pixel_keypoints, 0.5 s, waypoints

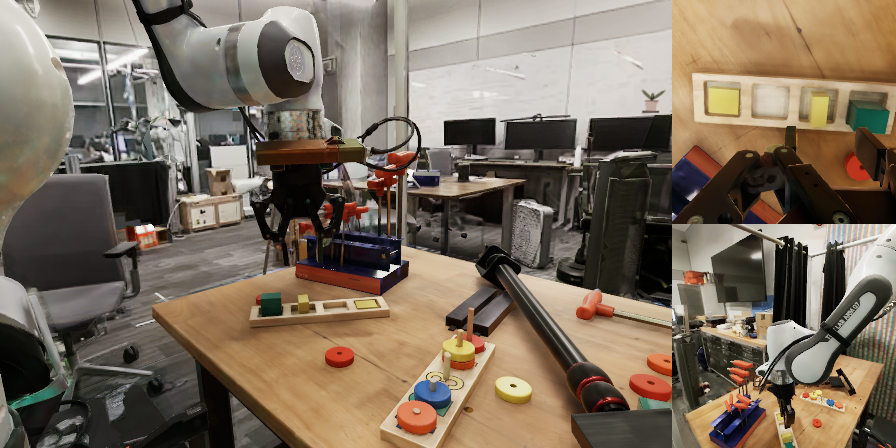R -51 51 634, 5 98 17, -98 8 -17, 43. Camera 277, -2 -98 -21

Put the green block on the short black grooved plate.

R429458489453573494415576501
